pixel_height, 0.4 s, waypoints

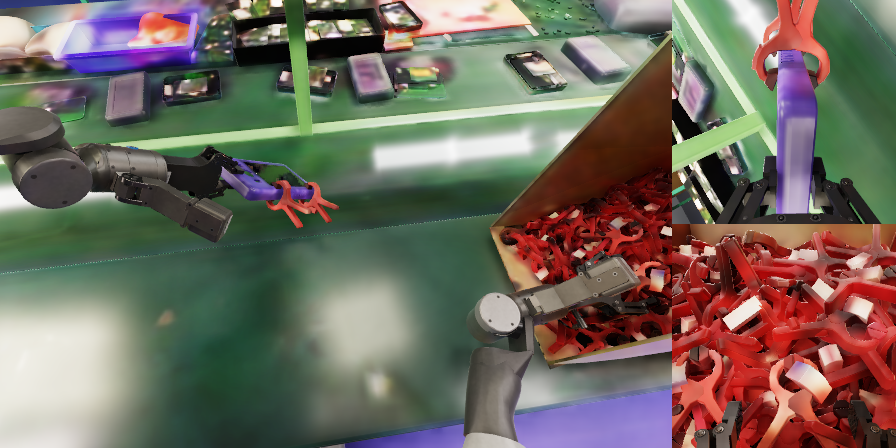R 493 529 210, 97 0 25, 25 0 -97, 72. L -175 450 365, 50 70 51, -49 71 -50, 22. Camera 688, 0 86 52, 100 0 0

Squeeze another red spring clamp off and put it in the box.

R565272174493468498501 L234177238500500500478
